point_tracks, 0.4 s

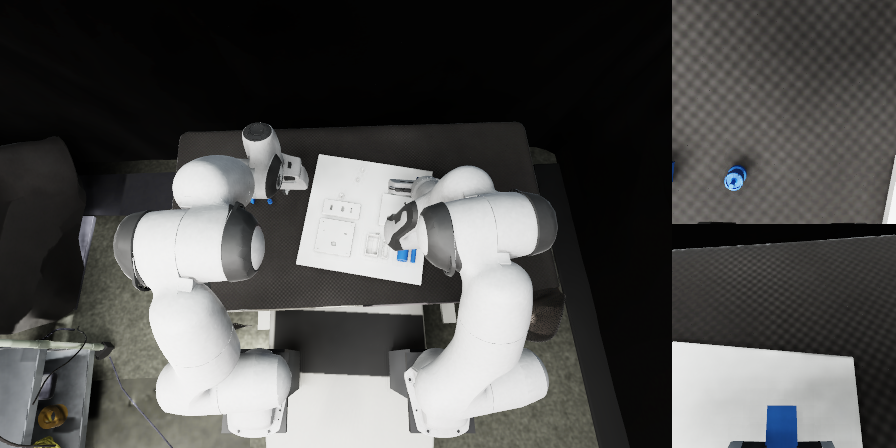R 259 -123 1214, 3 -27 96, 100 7 -1, 11. L -180 -102 1184, 3 42 91, 100 3 -4, 38. Camera 1173, 0 -32 -95
0: (426.4, 191.6, 1.099)
1: (413.9, 184.1, 1.215)
2: (423.9, 184.8, 1.214)
10: (269.7, 168.7, 1.075)
11: (286.3, 190.7, 1.183)
12: (267.4, 190.2, 1.185)

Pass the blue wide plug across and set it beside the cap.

0: (413.7, 186.6, 1.067)
1: (398.1, 181.8, 1.182)
2: (404.5, 180.4, 1.183)
10: (285.1, 149.1, 1.068)
11: (306.1, 175.7, 1.163)
12: (287.0, 181.5, 1.163)
